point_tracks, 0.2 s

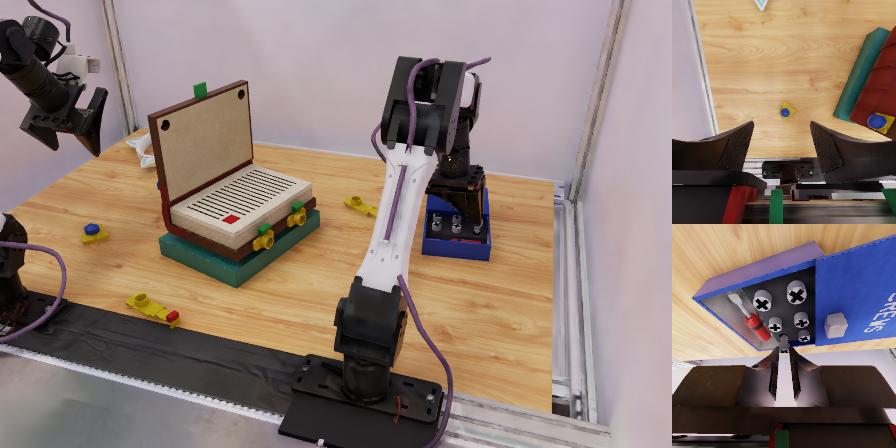R 261 -14 1113, 12 87 47, 43 -47 77, 16. L -483 -147 1089, 19 42 89, 95 16 -27, 89. Camera 623, 0 -86 -52
0: (473.1, 158.0, 1.056)
1: (471.3, 221.1, 1.099)
2: (476.1, 212.3, 1.126)
10: (34.1, 106.2, 0.982)
11: (100.5, 148.1, 1.074)
12: (51.7, 141.1, 1.104)

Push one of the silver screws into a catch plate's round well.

0: (480.6, 145.2, 1.019)
1: (471.9, 207.1, 1.077)
2: (474.6, 202.0, 1.092)
10: (34.1, 106.3, 0.982)
11: (100.7, 148.2, 1.074)
12: (51.6, 141.1, 1.104)
